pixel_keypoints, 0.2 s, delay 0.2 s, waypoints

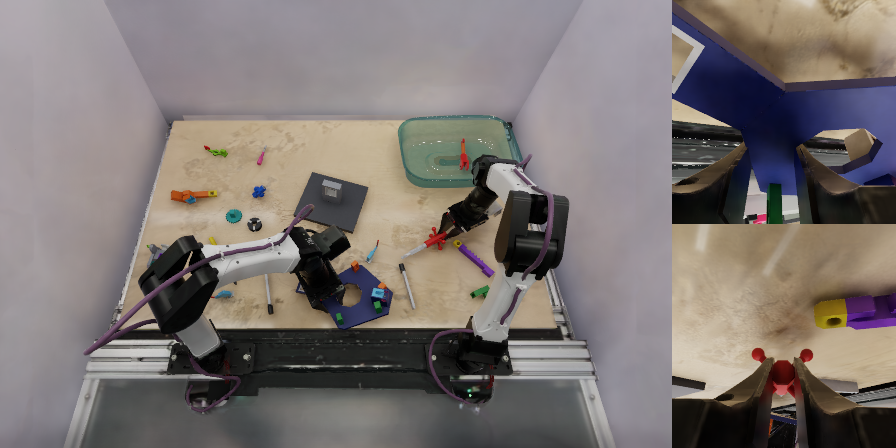R 297 29 1031, -19 55 81, 50 77 -41, 18. L -11 194 927, 19 53 83, 88 -47 10, 34. Camera 954, 0 -48 -87

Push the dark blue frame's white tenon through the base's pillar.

R620479499604509502608518509 L485588501499615498492621502
